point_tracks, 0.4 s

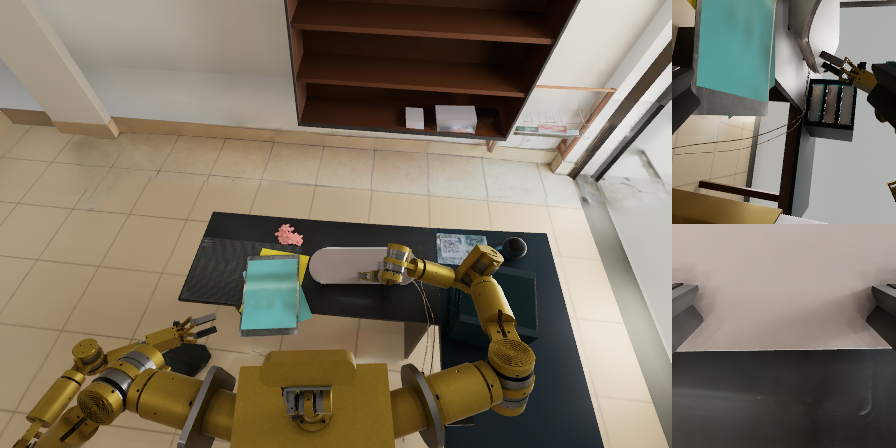R 162 209 1385, 0 15 99, 100 2 0, 89. L -424 351 1244, 86 -22 46, 23 -64 -73, 90. Camera 1335, 0 -56 -83
0: (380.6, 276.5, 1.267)
1: (363.0, 276.2, 1.386)
2: (390.5, 276.9, 1.385)
10: (181.7, 334.4, 1.189)
11: (217.0, 315.1, 1.204)
12: (217.7, 328.5, 1.285)

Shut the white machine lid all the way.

0: (380.2, 276.7, 1.275)
1: (362.8, 276.4, 1.394)
2: (390.5, 277.1, 1.393)
10: (181.7, 334.4, 1.189)
11: (217.0, 315.0, 1.204)
12: (217.7, 328.5, 1.285)
